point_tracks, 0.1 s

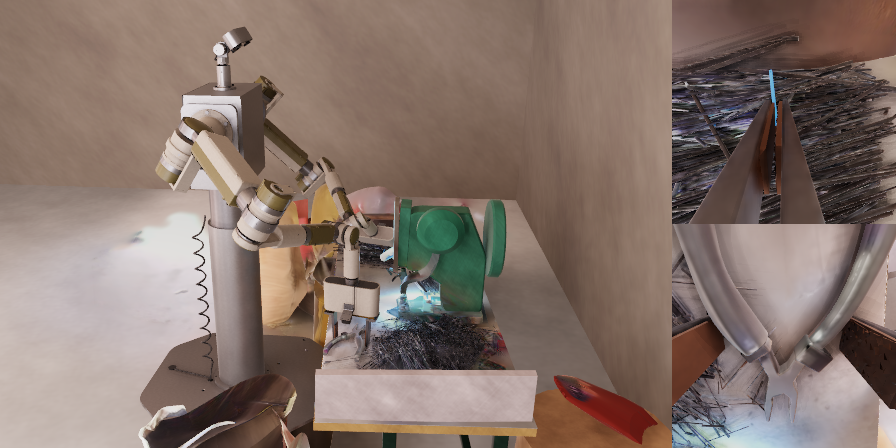R 42 311 1735, 0 94 34, -94 -11 32, 84. L 176 77 2291, 31 31 90, 92 13 -36, 2. Camera 901, 0 -94 -34
0: (351.6, 298.2, 1.693)
1: (369.6, 340.8, 1.718)
2: (333.5, 334.4, 1.751)
10: (376.3, 235.6, 2.184)
11: (387.6, 245.9, 2.287)
12: (381.8, 245.0, 2.295)

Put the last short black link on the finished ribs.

0: (351.5, 298.1, 1.693)
1: (368.4, 340.5, 1.719)
2: (334.5, 334.5, 1.750)
10: (376.3, 235.6, 2.184)
11: (387.3, 245.8, 2.288)
12: (382.1, 245.0, 2.295)
